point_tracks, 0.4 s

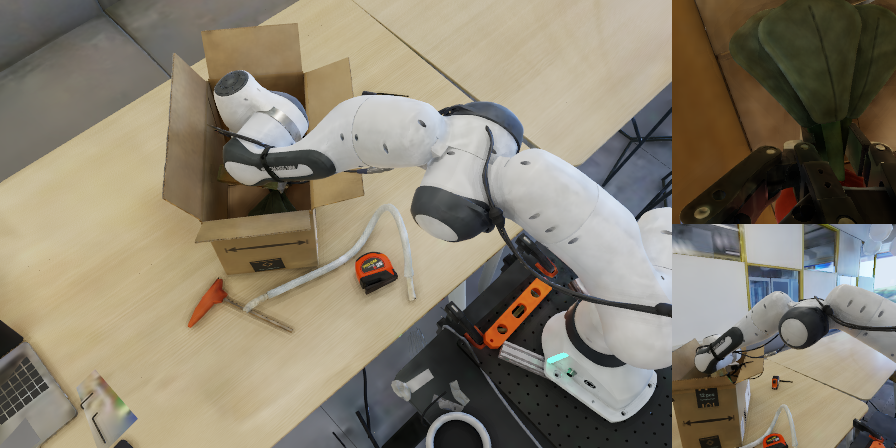R -134 -84 1364, 17 51 84, -95 -14 27, 25. Camera 1228, -1 -45 -89
0: (264.0, 155.9, 1.263)
1: (287.2, 188.8, 1.358)
2: (269.1, 186.4, 1.371)

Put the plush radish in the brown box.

0: (264.3, 155.8, 1.261)
1: (282.5, 188.1, 1.359)
2: (274.3, 187.0, 1.365)
